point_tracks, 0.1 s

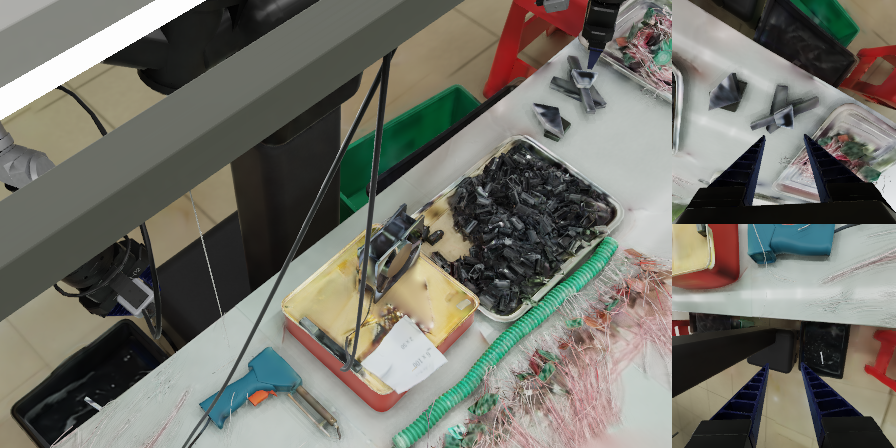R -298 119 1315, 39 45 81, -61 78 -13, 47. L 493 -327 1613, 0 58 82, 28 -78 55, 58. Camera 1227, 0 -58 -82
0: (99.3, 268.9, 1.219)
1: (160.2, 282.8, 1.320)
2: (132.8, 316.4, 1.311)
10: (608.1, 5.4, 1.515)
11: (593.8, 41.0, 1.635)
12: (589.1, 68.3, 1.592)

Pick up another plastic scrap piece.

0: (99.2, 268.9, 1.219)
1: (160.4, 282.5, 1.320)
2: (132.5, 316.8, 1.311)
10: (607.1, 8.8, 1.522)
11: (592.0, 43.6, 1.643)
12: (589.3, 71.7, 1.598)
